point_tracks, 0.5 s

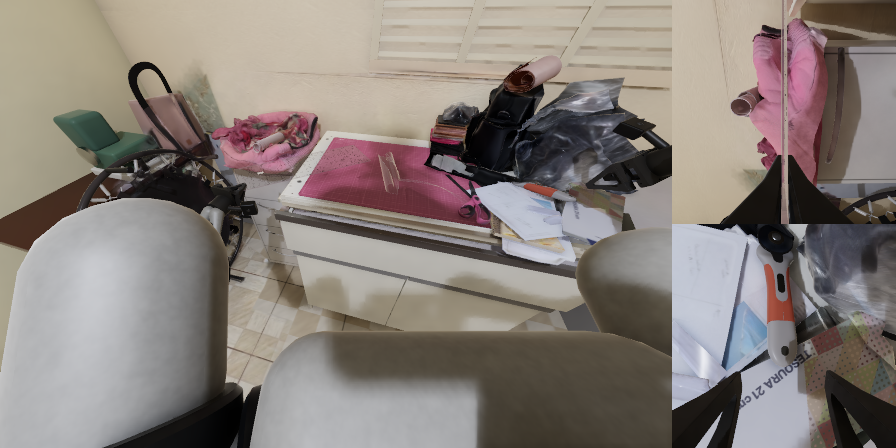R 661 -108 526, -8 18 98, 91 -38 15, 55. L -316 -128 717, 32 -68 66, 0 70 72, 3. Base. Camera 430, -1 -70 -72
0: (682.7, 156.8, 0.408)
1: (590.1, 185.9, 0.520)
2: (612.0, 175.4, 0.531)
10: (218.8, 208.5, 0.637)
11: (244.0, 188.9, 0.725)
12: (241.9, 183.4, 0.709)
base: (0.000, 0.000, 0.000)

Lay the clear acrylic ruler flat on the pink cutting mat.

0: (682.7, 156.8, 0.408)
1: (590.2, 185.9, 0.520)
2: (611.9, 175.5, 0.531)
10: (222.3, 214.4, 0.590)
11: (245.7, 192.5, 0.681)
12: (243.9, 187.3, 0.667)
